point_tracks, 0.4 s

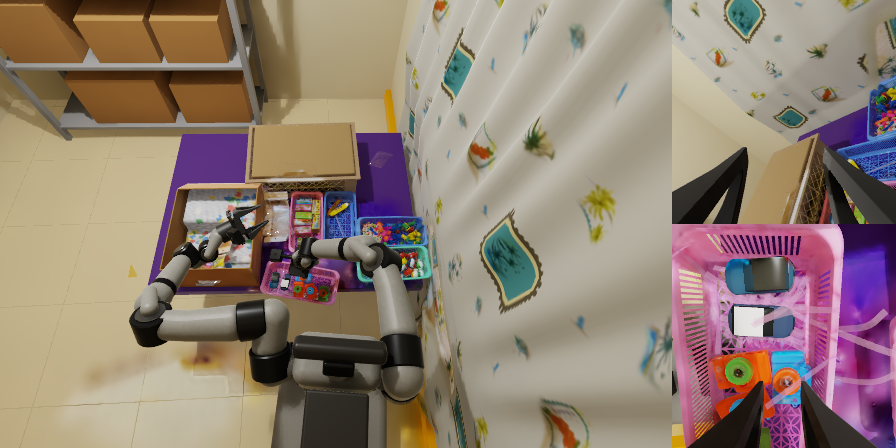R -143 171 1322, -27 45 85, 16 -85 50, 25. L -228 -28 1110, 88 -45 17, 36 85 38, 52. Camera 1329, 2 -48 -88
0: (303.2, 258.9, 1.220)
1: (295.3, 276.8, 1.311)
2: (298.0, 265.4, 1.334)
10: (224.7, 232.6, 1.090)
11: (266.4, 224.9, 1.124)
12: (256.1, 204.6, 1.097)

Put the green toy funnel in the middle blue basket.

0: (333.0, 242.0, 1.237)
1: (326.2, 262.5, 1.326)
2: (327.7, 251.3, 1.350)
10: (224.6, 232.7, 1.090)
11: (266.4, 225.0, 1.124)
12: (256.0, 204.5, 1.097)
